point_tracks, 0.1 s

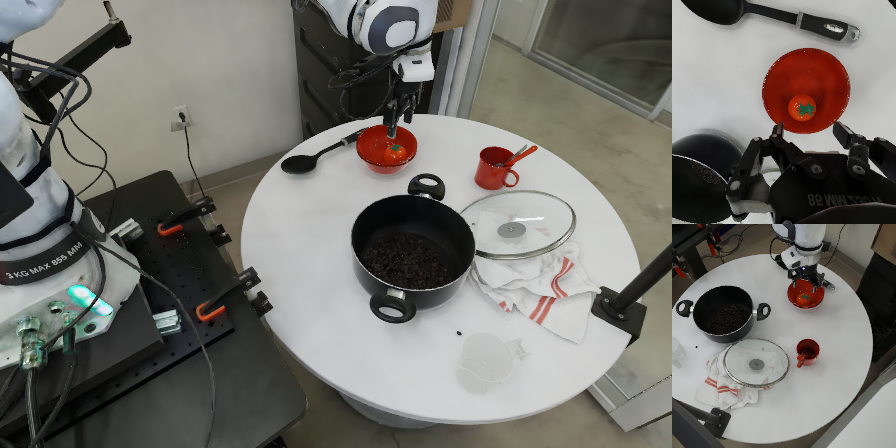R 161 -240 959, 1 67 74, 60 -60 53, 76. Camera 690, -3 -66 -75
0: (405.6, 84.3, 0.870)
1: (389.8, 138.3, 0.933)
2: (409.3, 120.4, 0.984)

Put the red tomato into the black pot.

0: (401.8, 101.5, 0.905)
1: (387.5, 152.4, 0.970)
2: (406.4, 134.2, 1.019)
